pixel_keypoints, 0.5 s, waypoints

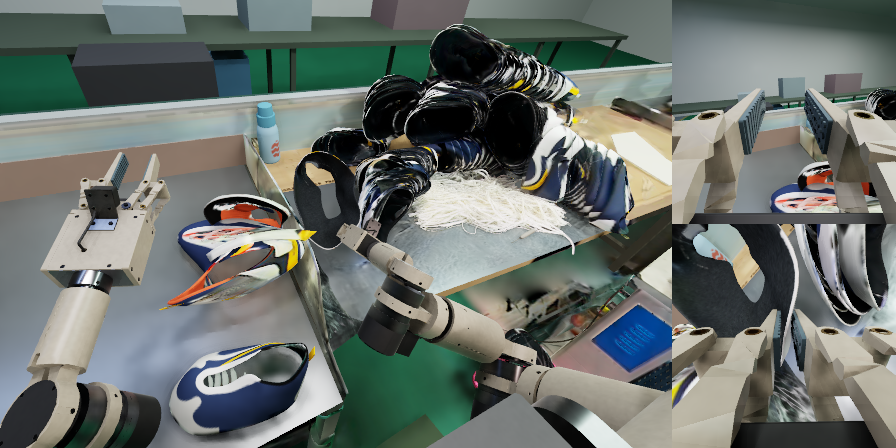R 26 24 734, -25 -14 96, 80 53 29, 8. L -282 -84 455, -11 -79 60, 98 1 19, 33. Base. Head -26 45. Camera 631, 9 -72 -69

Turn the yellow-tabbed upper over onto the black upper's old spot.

R523531528504521529511527524 L277512499325413501282411499 B500500500 E501500
